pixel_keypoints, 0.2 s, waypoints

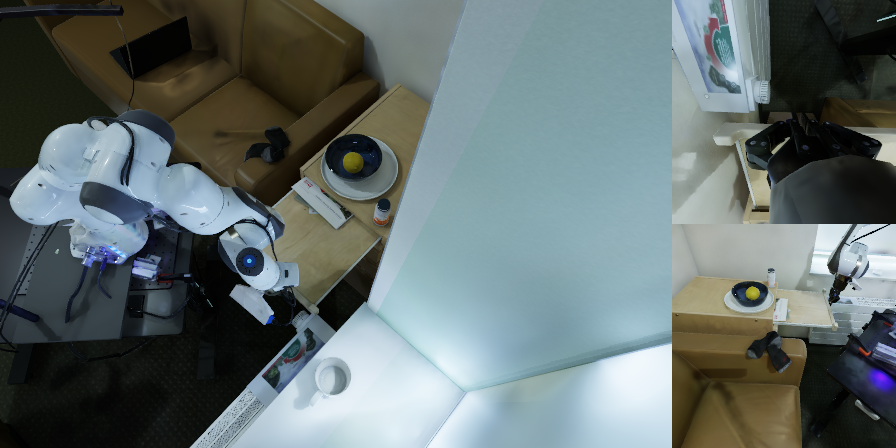R -167 210 1343, 11 35 93, -74 -59 31, 9. Camera 1434, 0 -46 -89

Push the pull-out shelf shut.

R449575512459592513455585510
